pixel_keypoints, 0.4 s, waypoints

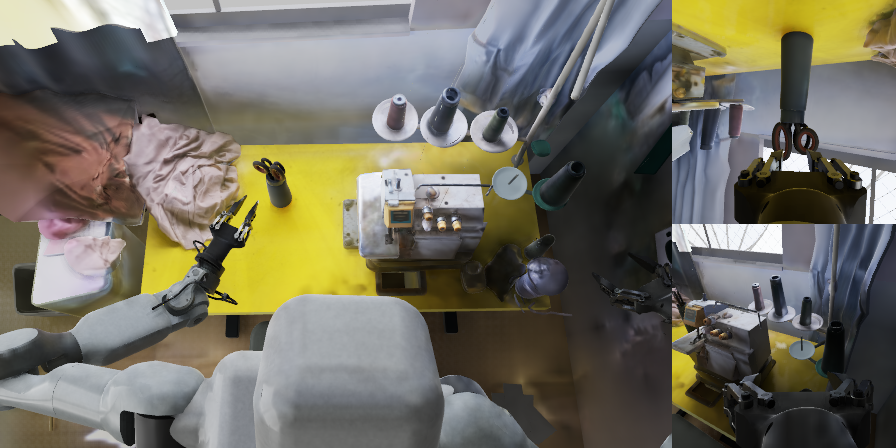R 553 82 1021, -38 -50 78, 89 -43 16, 89. L -209 -54 1244, 45 -80 39, -89 -40 21, 34. Camera 1363, 0 -32 -95

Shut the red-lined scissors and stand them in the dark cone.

L388526499408460498423472499
